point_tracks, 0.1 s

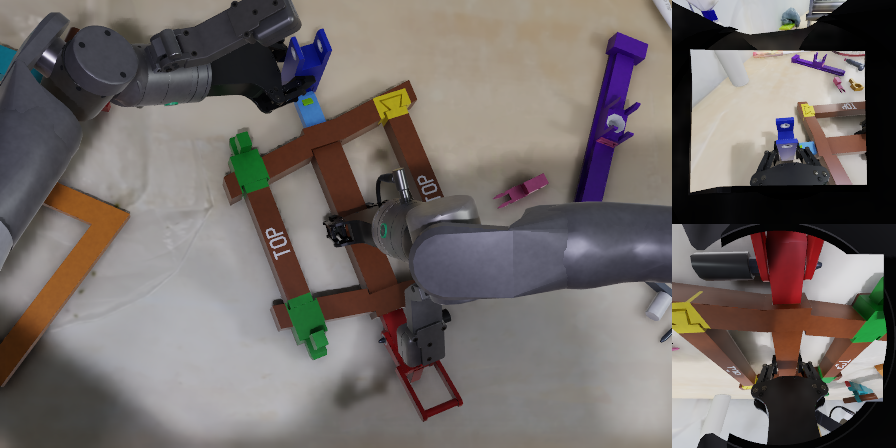R 19 -7 874, -30 -10 95, -91 32 -26, 34. L -40 -172 864, 70 -16 69, 36 92 -15, 26. Camera 848, 18 -23 -96
0: (393.3, 229.7, 0.760)
1: (375.0, 210.0, 0.881)
2: (331.3, 225.6, 0.867)
10: (211.3, 71.7, 0.780)
11: (306.8, 87.2, 0.860)
12: (292.1, 50.2, 0.867)

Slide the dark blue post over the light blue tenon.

0: (393.0, 229.6, 0.760)
1: (370.1, 211.8, 0.879)
2: (336.3, 223.8, 0.869)
10: (214.1, 79.2, 0.780)
11: (307.6, 89.0, 0.861)
12: (296.7, 62.0, 0.866)
